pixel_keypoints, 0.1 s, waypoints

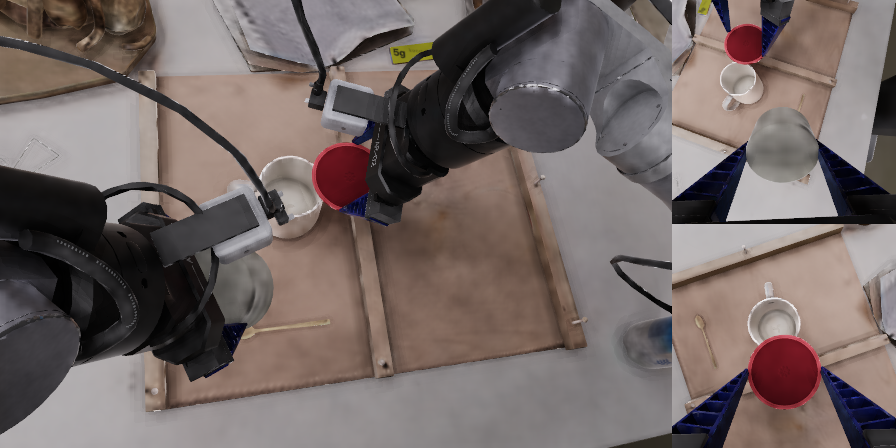R 19 -60 640, -57 20 80, 17 -92 35, 90. L -108 58 510, 31 7 95, 47 86 -21, 82. Camera 700, 18 -32 -93

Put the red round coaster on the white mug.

R579374498503480502516371495 L303602500406652503368534496
